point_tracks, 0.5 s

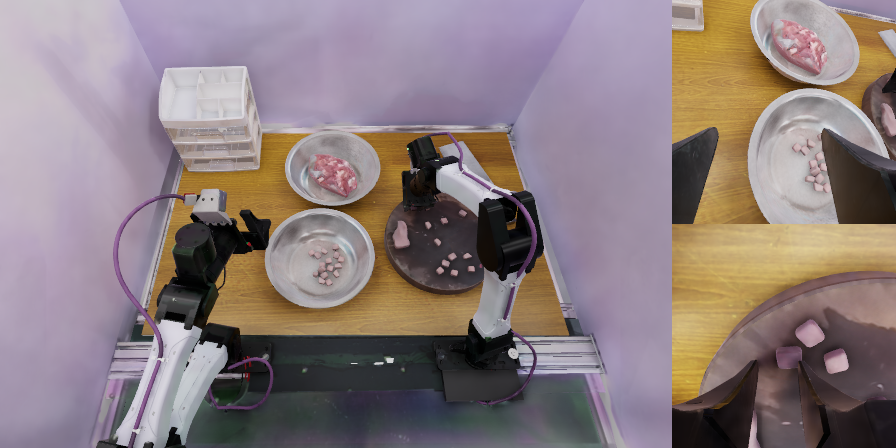R 223 -54 1077, -5 12 99, 100 -2 5, 32. L -196 -6 830, 24 -69 68, 94 -1 -34, 86. Camera 965, 0 -50 -87
0: (423.9, 197.6, 0.958)
1: (403.6, 205.8, 1.076)
2: (421.2, 205.5, 1.078)
10: (225.0, 262.1, 0.748)
11: (269.4, 221.2, 0.812)
12: (228.9, 221.8, 0.848)

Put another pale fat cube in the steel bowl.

0: (424.3, 196.9, 0.964)
1: (405.3, 204.4, 1.083)
2: (422.8, 203.8, 1.084)
10: (225.0, 262.1, 0.748)
11: (269.4, 221.3, 0.812)
12: (229.0, 221.8, 0.848)
